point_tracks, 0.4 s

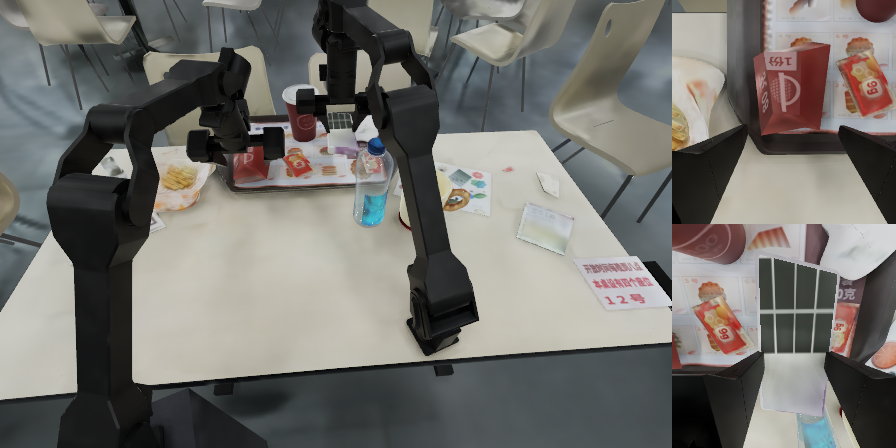R 10 -213 741, -1 63 78, 100 -5 5, 49. L -198 -135 715, -2 31 95, 100 -5 4, 85. Camera 547, 0 -63 -78
0: (341.6, 78.5, 0.647)
1: (325.4, 130.6, 0.739)
2: (355.6, 129.5, 0.742)
10: (230.2, 130.1, 0.601)
11: (269.8, 161.1, 0.718)
12: (221.3, 163.1, 0.713)

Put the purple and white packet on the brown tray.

0: (341.3, 83.8, 0.656)
1: (326.3, 134.6, 0.748)
2: (354.2, 133.6, 0.751)
10: (230.2, 130.0, 0.601)
11: (269.9, 161.2, 0.718)
12: (221.3, 163.1, 0.713)
